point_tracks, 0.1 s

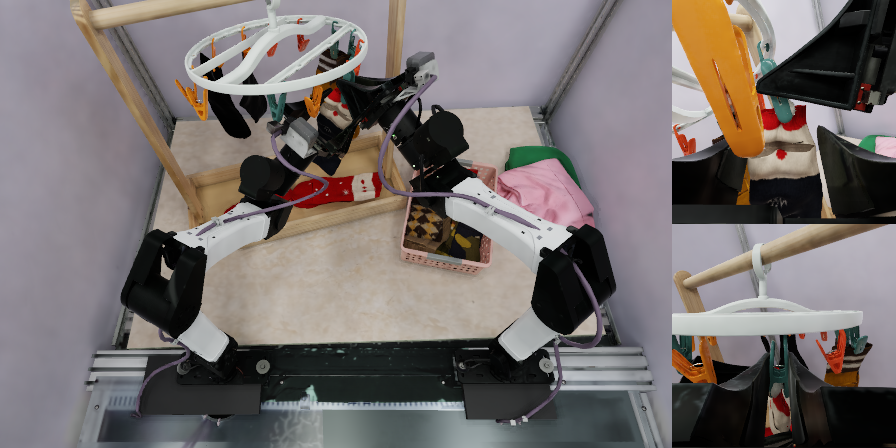R 23 -250 716, -61 -79 -2, 67 -53 51, 18. L 10 -217 757, 63 -74 -22, 75 66 -8, 71. Camera 955, -4 -48 -88
0: (390.4, 135.8, 0.719)
1: (341.6, 84.7, 0.706)
2: (356.1, 77.0, 0.725)
10: (301.6, 157.1, 0.783)
11: (360.0, 122.4, 0.754)
12: (323.1, 90.9, 0.761)

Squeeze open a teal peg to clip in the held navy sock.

0: (390.3, 135.7, 0.719)
1: (345.0, 82.8, 0.711)
2: (352.6, 78.8, 0.721)
10: (303.7, 158.8, 0.781)
11: (360.5, 122.3, 0.755)
12: (327.5, 94.5, 0.762)
